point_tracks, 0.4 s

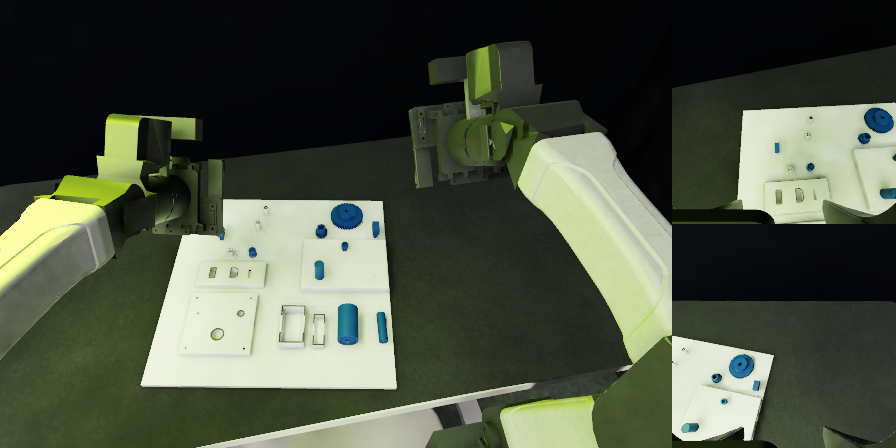R 155 -69 681, -16 -13 98, 98 -14 14, 73. L -210 -4 703, 6 -14 99, 100 6 -6, 74. Camera 703, 0 -65 -76
0: (482.5, 178.7, 0.563)
1: (412.9, 180.0, 0.674)
2: (474.5, 171.6, 0.687)
10: (159.1, 234.2, 0.584)
11: (225.3, 223.0, 0.700)
12: (163.1, 219.5, 0.706)

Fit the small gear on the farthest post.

10: (202.8, 237.8, 0.630)
11: (262.8, 231.4, 0.743)
12: (205.5, 223.1, 0.753)
